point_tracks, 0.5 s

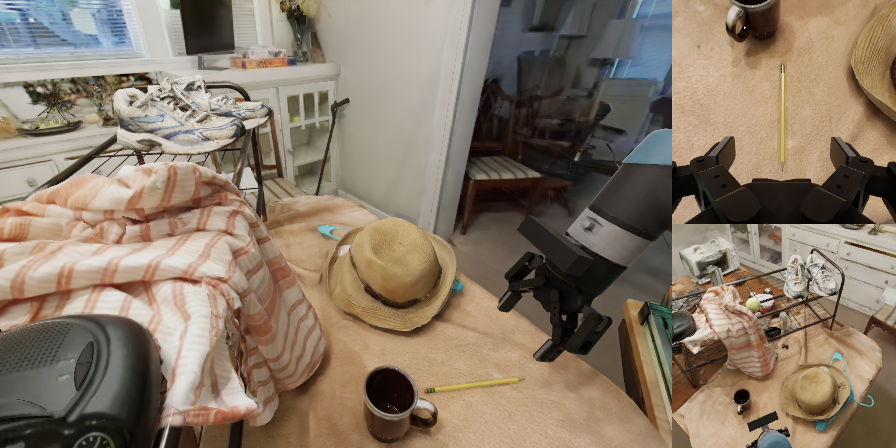R 276 158 483, -36 82 45, -12 -51 85, 85. Camera 520, -2 -86 -52
0: (577.2, 268.9, 0.429)
1: (545.1, 360.8, 0.438)
2: (502.3, 304.6, 0.527)

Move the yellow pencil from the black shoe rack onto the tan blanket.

done
